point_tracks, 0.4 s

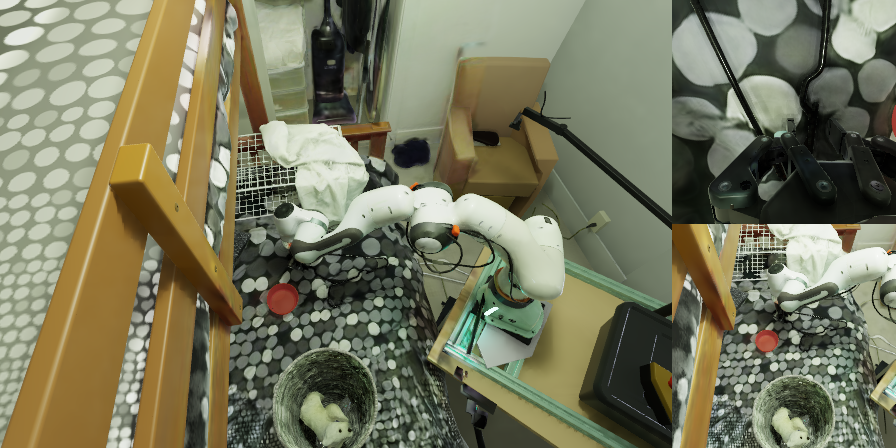R -132 157 1381, 11 59 80, -46 74 -49, 41. Camera 1279, 0 -55 -83
0: (297.1, 247.2, 1.285)
1: (306.8, 257.3, 1.396)
2: (299.0, 269.5, 1.366)

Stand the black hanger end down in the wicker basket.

0: (296.2, 248.5, 1.295)
1: (305.5, 258.4, 1.407)
2: (297.7, 270.4, 1.377)
